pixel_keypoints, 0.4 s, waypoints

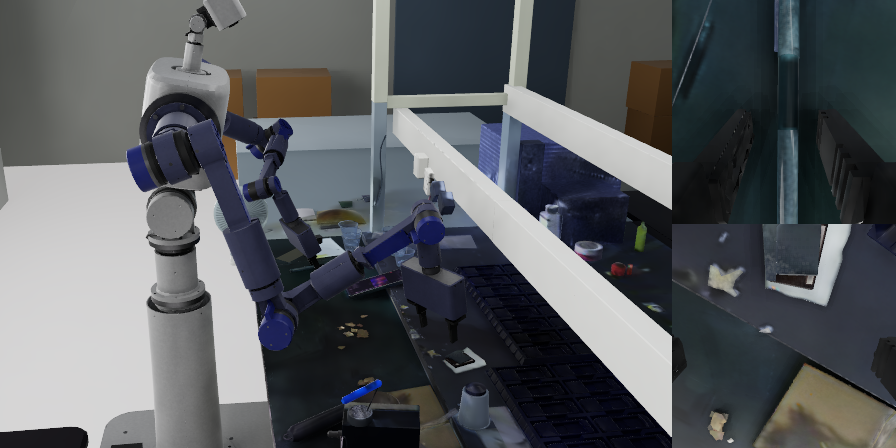R 221 226 1626, 16 88 45, 61 27 -74, 82. L -65 116 2242, 37 80 48, 43 31 -85, 28. Camera 869, 0 -94 -34

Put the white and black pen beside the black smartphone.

R596586500586644499618668502 L462511500480559505477556495
